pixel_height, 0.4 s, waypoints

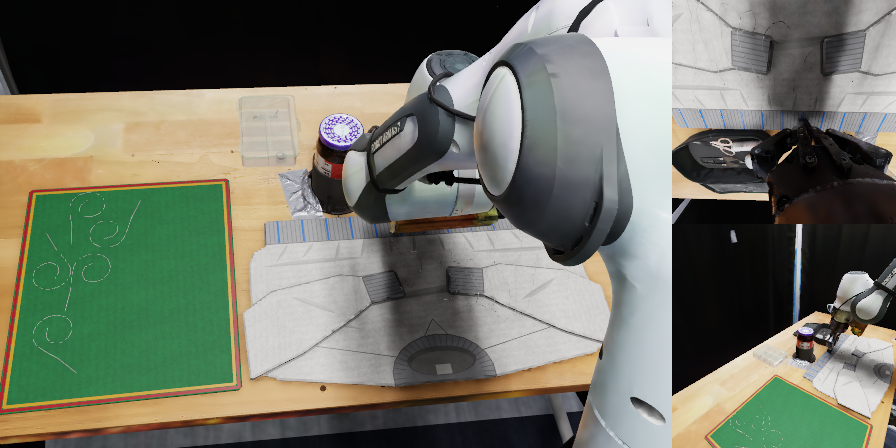R 163 831 608, -1 99 13, -99 0 -14, 0. Camera 856, 6 81 58, 100 -8 0

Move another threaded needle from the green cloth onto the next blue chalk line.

R401219023501502500499
